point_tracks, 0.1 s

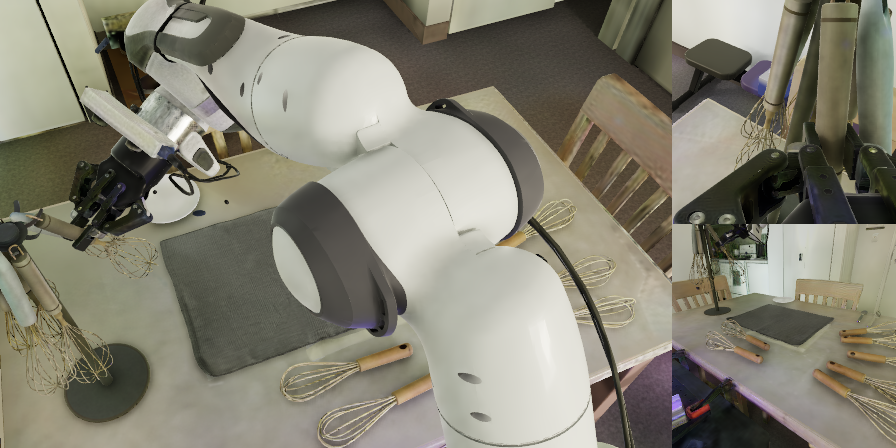R -349 17 801, -61 79 -10, -77 -56 30, 20. Camera 958, 0 -63 -77
0: (134.4, 167.0, 0.812)
1: (87.2, 244.7, 0.795)
2: (68.2, 228.1, 0.807)

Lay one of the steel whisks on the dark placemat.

0: (115.7, 151.0, 0.821)
1: (74.8, 229.1, 0.811)
2: (63.6, 221.8, 0.815)
